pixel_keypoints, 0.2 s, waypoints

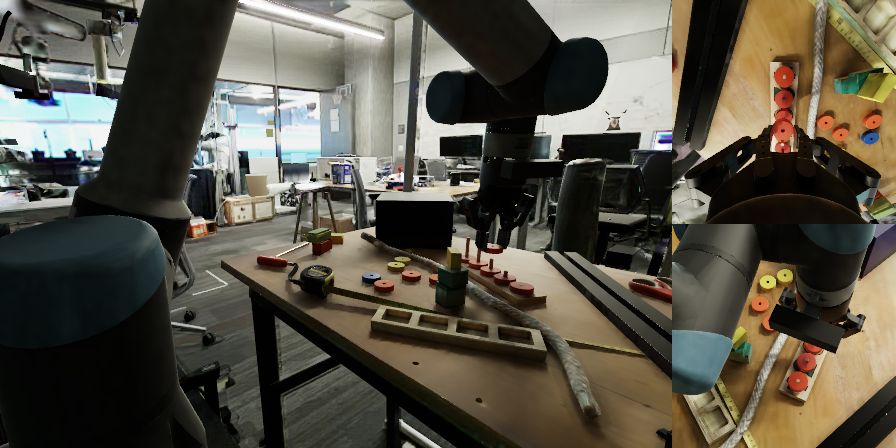R 292 30 640, 0 95 31, -98 6 -19, 33. Camera 250, -2 -98 -21

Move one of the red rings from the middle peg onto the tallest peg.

R640405607637491596628492606
